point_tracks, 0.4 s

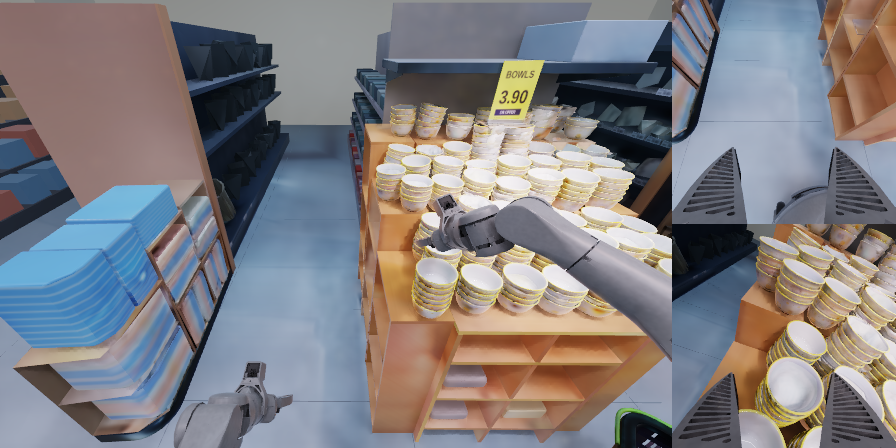R 312 35 826, 12 7 99, 93 -37 -8, 119. L -195 506 786, 2 46 89, 100 -1 -1, 119. Base. Camera 723, 0 -84 -55
0: (449.9, 233.9, 0.707)
1: (416.6, 243.7, 0.832)
2: (460.2, 226.9, 0.820)
10: (257.5, 403.9, 0.679)
11: (292.8, 398.6, 0.785)
12: (244.8, 398.7, 0.787)
base: (0.000, 0.000, 0.000)

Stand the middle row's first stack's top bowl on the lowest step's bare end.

0: (450.0, 233.8, 0.707)
1: (416.7, 243.6, 0.832)
2: (460.3, 226.9, 0.820)
10: (257.5, 404.0, 0.679)
11: (292.7, 398.6, 0.785)
12: (244.8, 398.8, 0.786)
base: (0.014, 0.015, 0.000)
